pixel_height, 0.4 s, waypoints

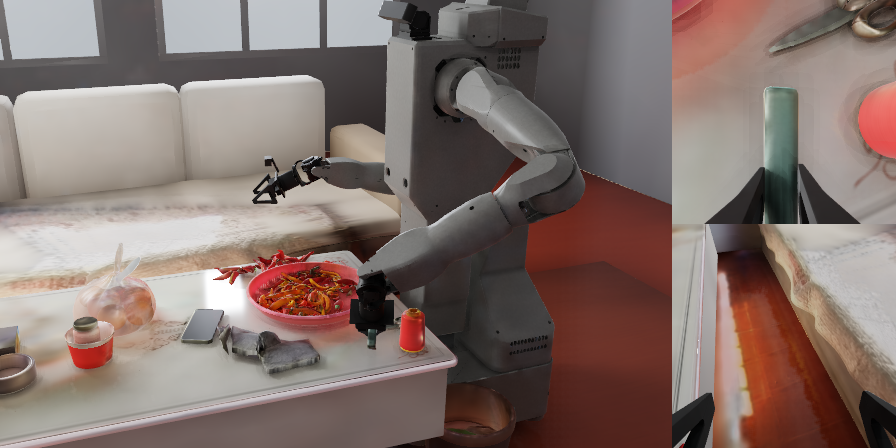R -262 702 2193, -91 42 -8, -9 0 100, 89. L 88 824 1499, 5 86 51, 100 -1 -8, 20. Camera 886, 0 34 94, 100 0 0

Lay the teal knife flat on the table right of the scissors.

R257196184500500500500 L384295086507481503480
